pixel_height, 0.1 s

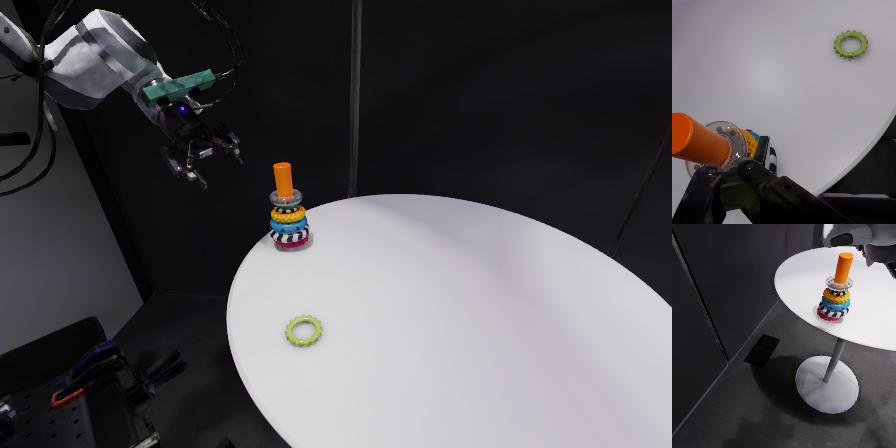R -237 206 590, 62 72 -31, -63 21 -75, 88. Camera 428, -1 48 88, 100 2 0

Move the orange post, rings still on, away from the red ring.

R227171228489475495500
